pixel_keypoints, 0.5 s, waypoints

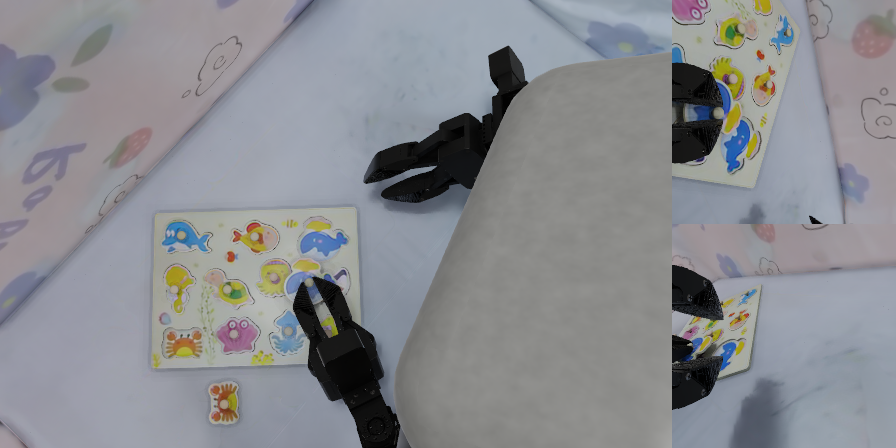R 59 -53 821, -76 26 60, 65 43 63, 37. L -35 89 846, -36 -65 67, 91 -41 8, 12. Camera 883, 0 -19 -98

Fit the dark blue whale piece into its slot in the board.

R619400500529427498556458502 L517640511490540508478550509
